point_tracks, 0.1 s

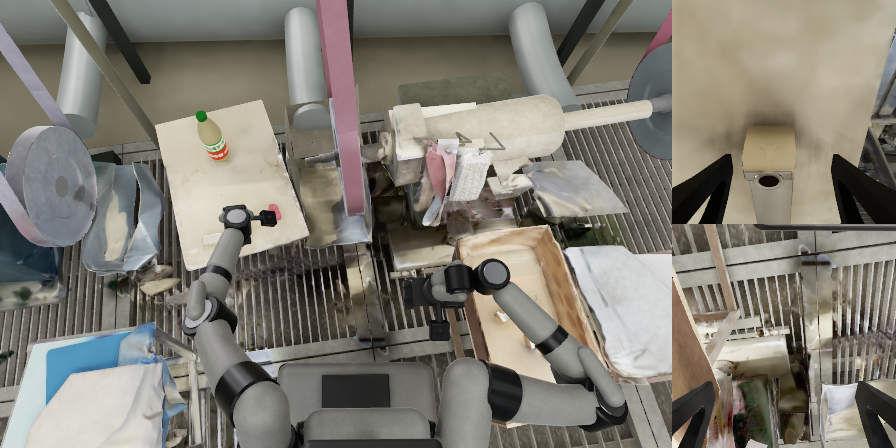R 225 185 1117, 0 37 93, -100 1 -1, 89. L -286 34 1332, -15 42 89, 21 90 -38, 62. Camera 1263, -2 -37 -93
0: (438.4, 288.2, 1.005)
1: (450.4, 299.4, 1.117)
2: (405.8, 300.1, 1.117)
10: (235.9, 217.8, 1.225)
11: (239.5, 248.6, 1.317)
12: (235.9, 222.9, 1.348)

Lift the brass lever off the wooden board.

10: (236.0, 218.0, 1.229)
11: (239.0, 241.6, 1.330)
12: (237.1, 228.3, 1.346)
